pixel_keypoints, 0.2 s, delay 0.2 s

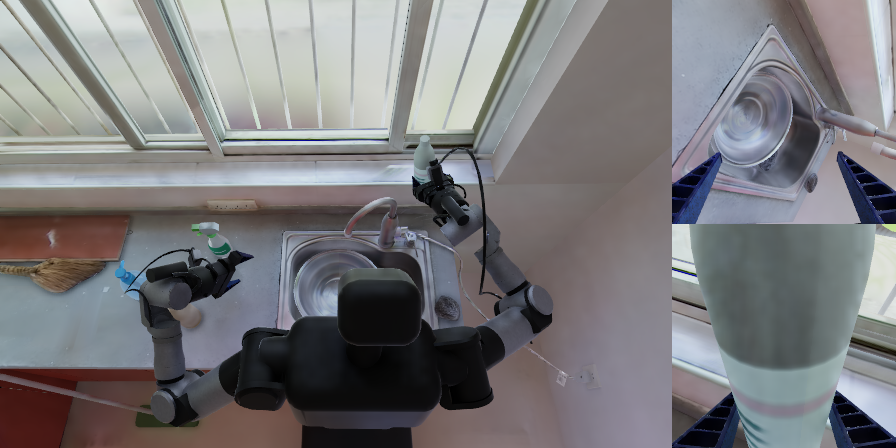R 286 -163 1318, -27 -62 73, 93 -37 4, 64. L -281 137 1220, 47 -15 87, 49 -77 -41, 99. Camera 1575, -2 -45 -89

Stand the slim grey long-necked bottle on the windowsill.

R594444559583410552595410548 L359622499396583508369615504
